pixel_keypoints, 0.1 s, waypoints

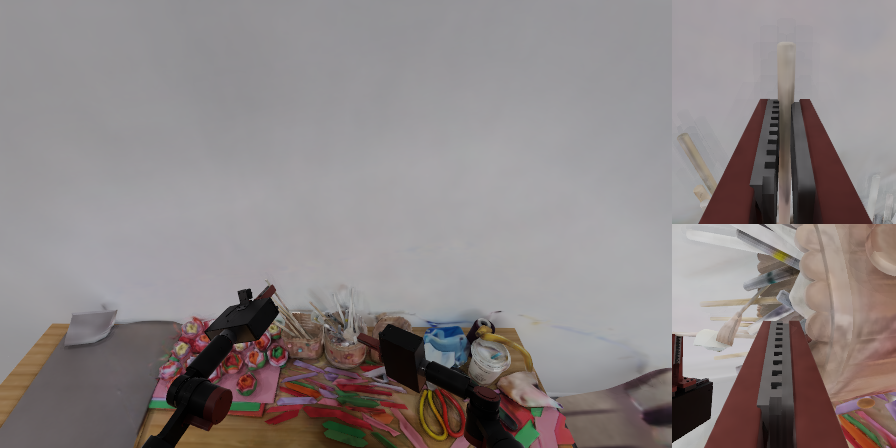R 69 289 806, -76 -16 63, 20 86 47, 0. L -167 169 804, 35 -43 83, 82 -28 -49, 4. Base. Camera 829, -1 -79 -61

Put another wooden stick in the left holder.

R569703497526670499528678499 L410658518439608518435610513 B500500500
